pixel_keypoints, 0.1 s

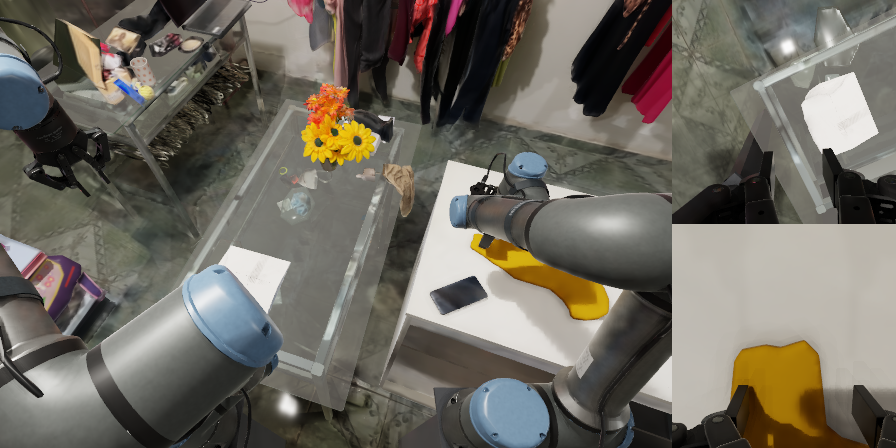R 448 39 1104, 2 56 83, 54 -70 46, 70. L -456 -76 699, 2 57 82, 65 -63 42, 36. Camera 1031, -2 -56 -83

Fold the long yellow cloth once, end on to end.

R663486503643539501655504505 L218368500272428498247452502
